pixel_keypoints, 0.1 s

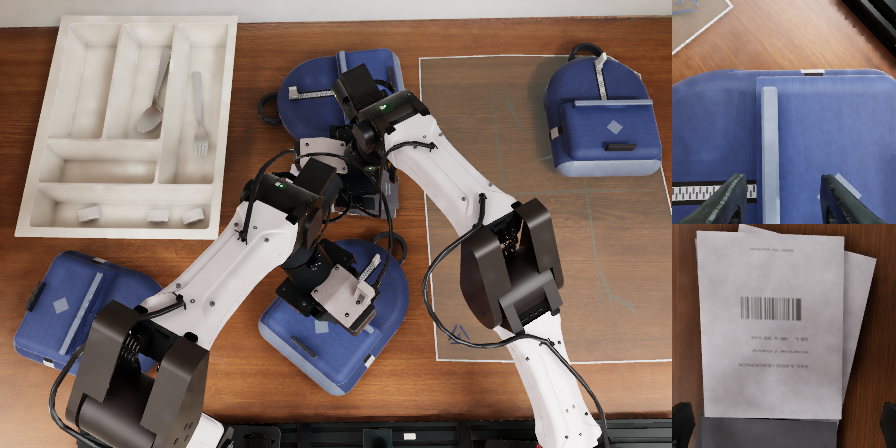R 6 -73 932, -34 28 90, -5 -96 28, 91. L 5 119 792, 39 60 70, -65 71 -26, 36. Camera 896, -2 -32 -95

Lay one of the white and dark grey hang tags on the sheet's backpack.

R533401513508493508506399514 L475567448485639479508597477
